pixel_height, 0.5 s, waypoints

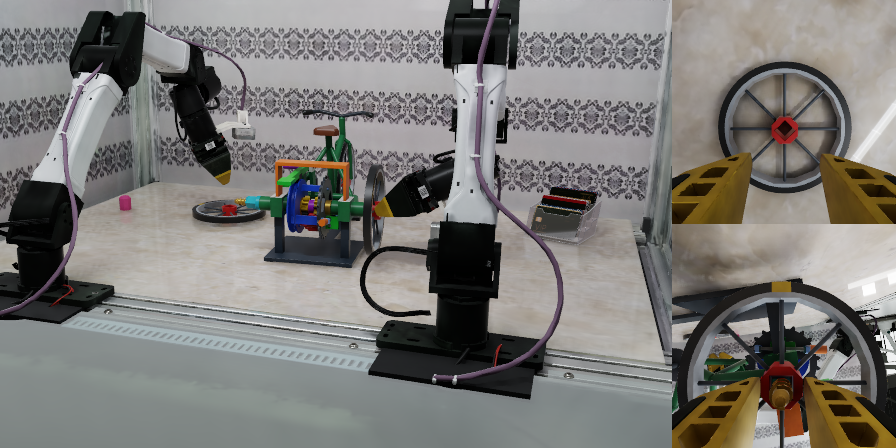R 80 302 1195, -88 45 13, -21 -14 -97, 29. L -227 315 1498, 36 93 10, 29 -1 -96, 44. Camera 398, 0 27 96, 100 -1 0

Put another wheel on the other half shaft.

R382208097500500503471 L220185064499499504501
